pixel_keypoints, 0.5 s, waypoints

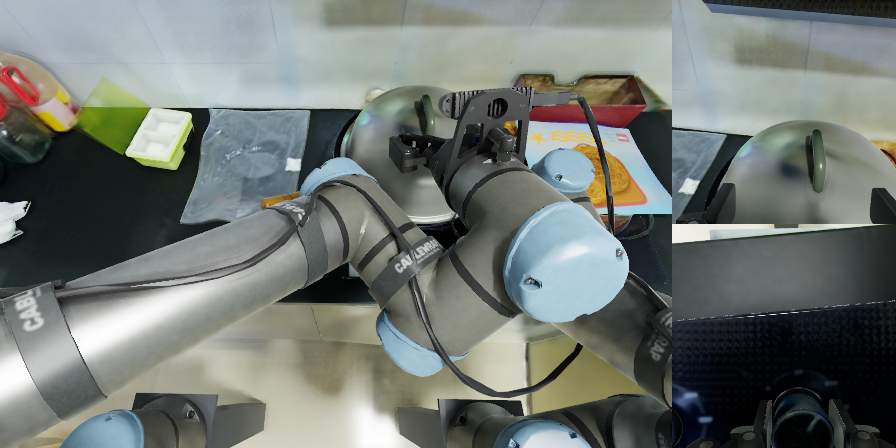R 338 53 791, -3 45 89, -99 -10 1, 41. L 144 -136 491, -3 -56 82, 100 -8 -1, 88. Camera 727, 0 -45 -90

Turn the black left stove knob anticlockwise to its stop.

R666498502658535501626531502 L628412501636355500562364500
